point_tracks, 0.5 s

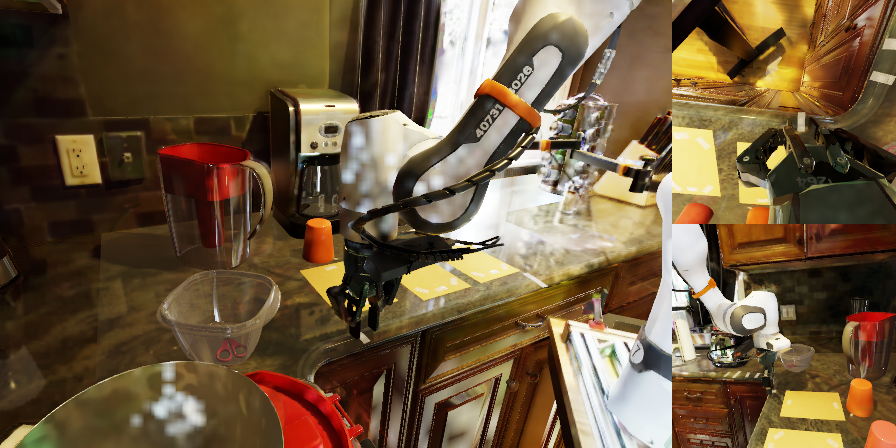R 47 172 642, -1 93 36, -83 19 -53, 32. Camera 416, 4 -93 -37
0: (366.9, 262.1, 0.600)
1: (376.0, 321.5, 0.656)
2: (351.7, 331.8, 0.629)

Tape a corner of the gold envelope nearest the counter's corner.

0: (367.1, 264.4, 0.602)
1: (374.4, 322.7, 0.661)
2: (350.5, 332.9, 0.633)
